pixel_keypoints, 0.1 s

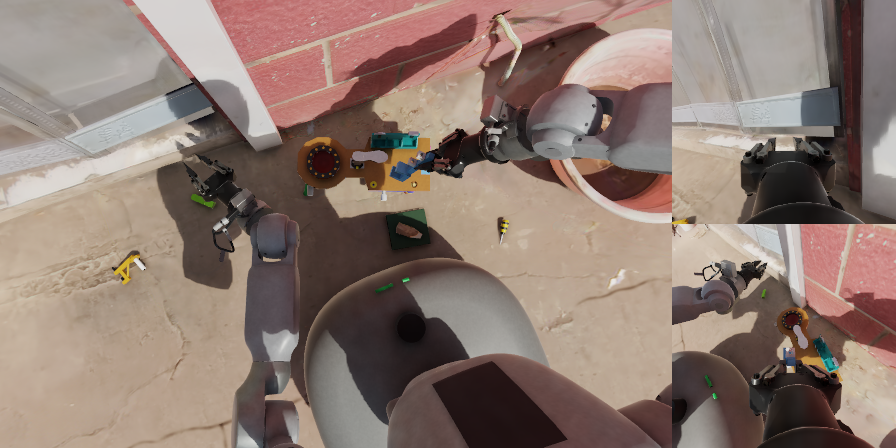R 170 -121 832, -53 8 84, 33 -90 29, 13. L -339 -148 953, -73 -59 35, 68 -68 27, 31. Camera 1142, 0 -5 -100

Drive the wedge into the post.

R636393519591419524594407518 L388447504366399514348424515
